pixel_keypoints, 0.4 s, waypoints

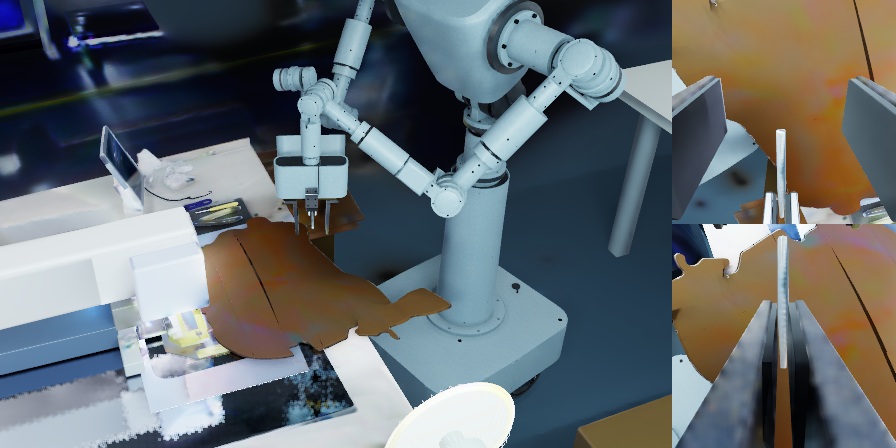R -55 -33 1956, 2 100 8, -100 2 -3, 4. L -55 6 1894, -1 81 58, -100 2 -3, 59. Base. Head -15 53. Camera 1367, 0 -81 -59

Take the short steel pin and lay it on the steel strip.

R444420513445495513437494515 L475437500460504500492503500 B500500500 E500500
